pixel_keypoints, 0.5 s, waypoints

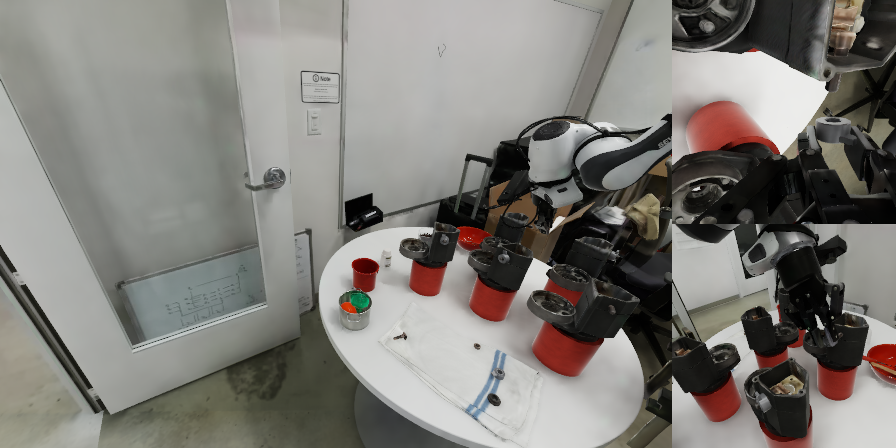R 648 11 829, 43 67 61, 64 -70 32, 22. Camera 607, 2 -89 -46

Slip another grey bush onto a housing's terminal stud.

R708463507706509509709502501
